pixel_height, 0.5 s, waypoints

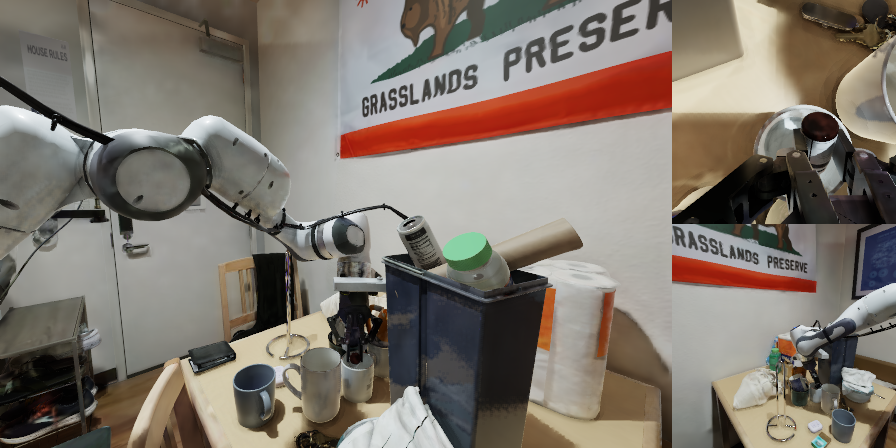R 43 383 594, -2 92 -39, -100 -4 -6, 25. Camera 481, 0 12 99, 100 0 0

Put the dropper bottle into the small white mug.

R358367069499500496475
